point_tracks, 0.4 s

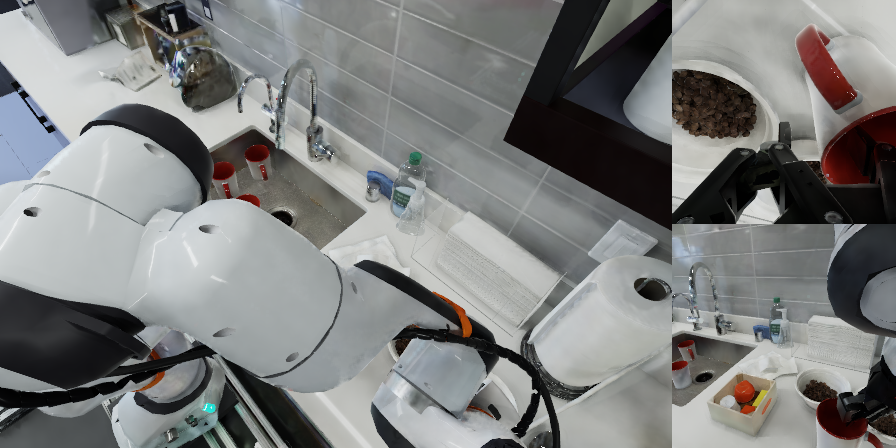R 171 346 714, 1 29 96, -98 -17 6, 47. Camera 1047, 0 -61 -79
0: (445.8, 424.8, 0.599)
1: (446.8, 414.8, 0.712)
2: (410.8, 407.6, 0.716)

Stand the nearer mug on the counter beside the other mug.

0: (443.4, 398.2, 0.559)
1: (445.5, 393.3, 0.671)
2: (407.5, 384.9, 0.676)
